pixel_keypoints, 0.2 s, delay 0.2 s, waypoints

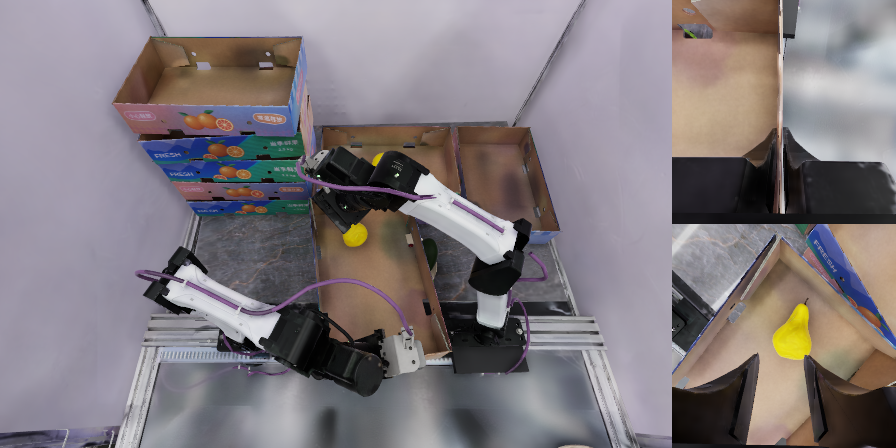R 19 -19 761, -33 5 94, 68 -68 28, 46. L 99 274 671, 77 22 60, 13 87 -48, 4. Camera 955, -5 -49 -87

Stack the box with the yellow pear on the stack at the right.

R509511501480496503506476490 L503707499550712501548698497
